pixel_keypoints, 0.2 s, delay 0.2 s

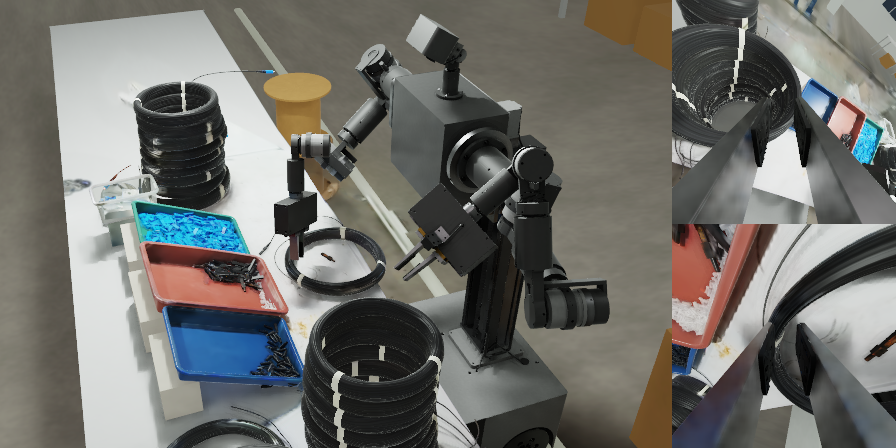R -107 82 1998, 0 96 29, 46 -25 85, 17. L 132 87 1386, -73 66 17, -59 -74 32, 18. Camera 1274, 0 -83 -56

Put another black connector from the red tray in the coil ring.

R433495477418559472421552479 L617507500564559499574579501
